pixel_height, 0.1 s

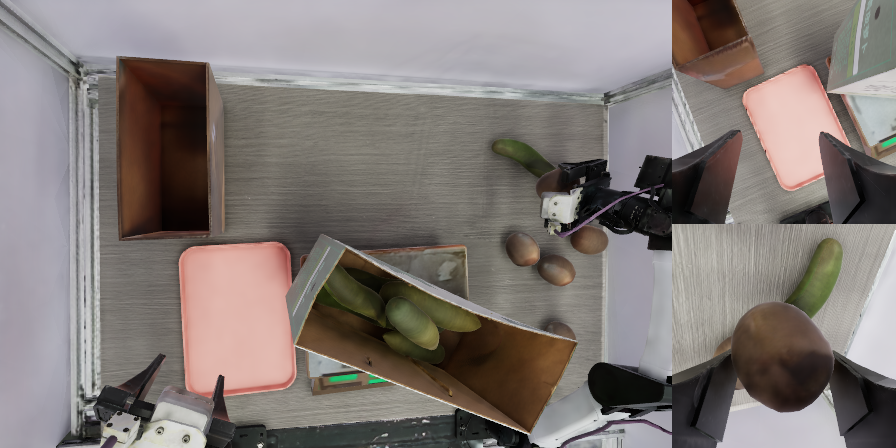R 572 724 67, -33 89 31, -16 -37 91, 71. L -86 471 -172, 29 64 72, 93 0 -38, 65. Camera 852, 17 99 -1, 99 -17 0

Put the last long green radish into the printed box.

R548203121489502499460 L189375381500500500499
